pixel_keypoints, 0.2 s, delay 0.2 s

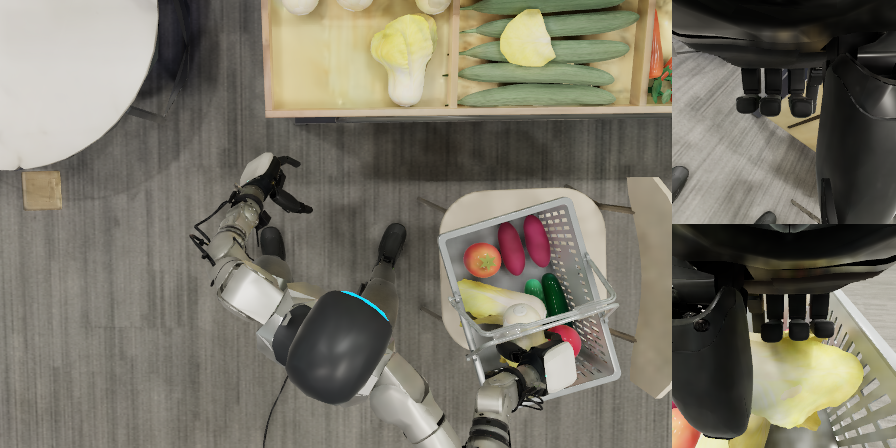R 379 225 1373, -9 -58 81, 99 -10 4, 66, tips -60 64 185, -65 146 190, -53 90 120, -71 98 115, -89 105 108. L -83 -88 1577, 80 3 60, 25 89 -38, 107, tips -27 -42 191, -29 -165 198, -30 -90 129, -51 -94 125, -70 -101 123. Camera 1731, -2 7 -100

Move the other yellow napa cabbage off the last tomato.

R715736513676675510694669513t500500500 L419437500471479500458407500
